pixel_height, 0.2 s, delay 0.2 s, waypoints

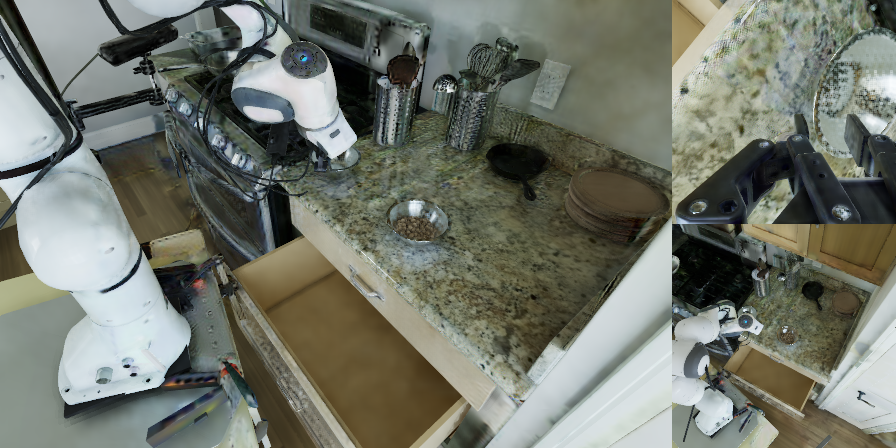R -20 494 759, 8 86 50, 13 -51 85, 33. Camera 586, 0 68 73, 100 0 0

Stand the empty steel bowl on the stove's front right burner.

R328159090501500501501
